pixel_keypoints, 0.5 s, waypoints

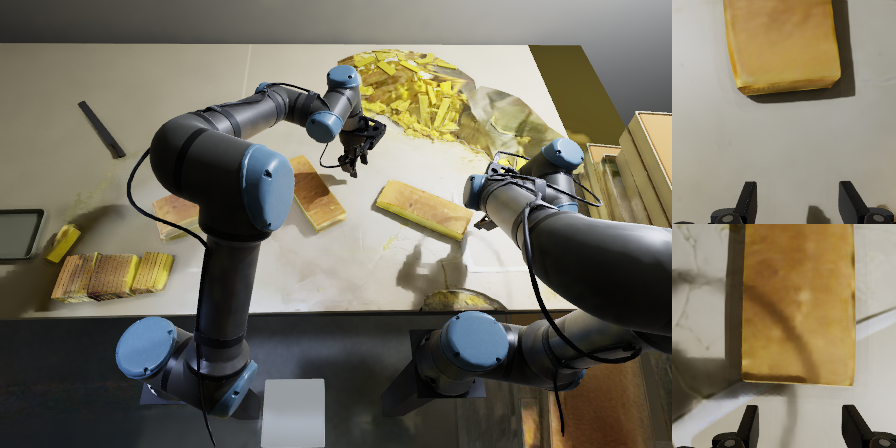R 404 -18 1075, -25 40 88, 44 -76 47, 58. L 69 -168 1164, 19 61 77, -54 72 -44, 58. Camera 988, 2 -51 -86

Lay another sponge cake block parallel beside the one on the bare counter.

R672461500641509498648473502 L537387479537448477548417484
